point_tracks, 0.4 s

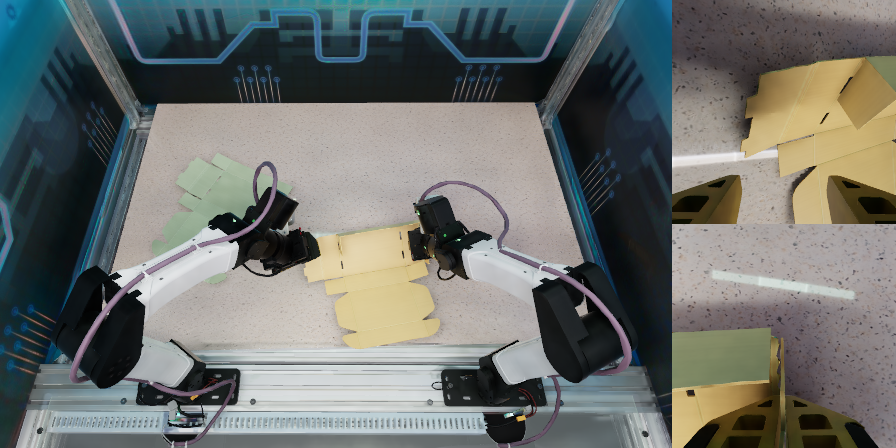R 199 31 1017, -6 -10 99, 99 -16 4, 0. L -70 70 944, 42 23 88, 87 -36 -33, 44. Camera 946, 0 -50 -86
0: (438.7, 245.4, 0.897)
1: (419.1, 238.4, 1.016)
2: (427.9, 237.0, 1.017)
10: (271.3, 246.7, 0.839)
11: (315.7, 252.3, 0.934)
12: (289.9, 262.4, 0.955)

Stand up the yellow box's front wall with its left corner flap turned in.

0: (434.3, 224.8, 0.912)
1: (416.6, 236.3, 1.028)
2: (425.1, 235.1, 1.030)
10: (271.3, 246.7, 0.839)
11: (315.8, 252.3, 0.934)
12: (289.7, 262.5, 0.955)
